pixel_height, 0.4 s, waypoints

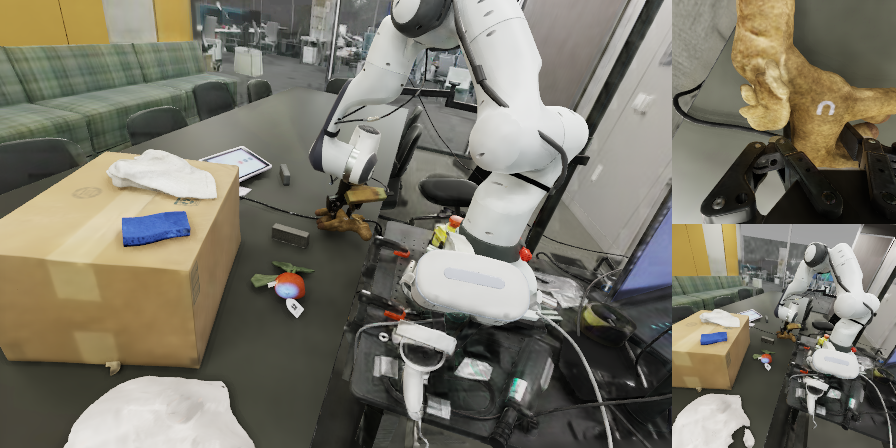R 103 580 1016, -9 98 20, -90 1 -43, 52. Camera 651, 8 52 85, 99 -15 0

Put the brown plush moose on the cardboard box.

R320181227498474500460
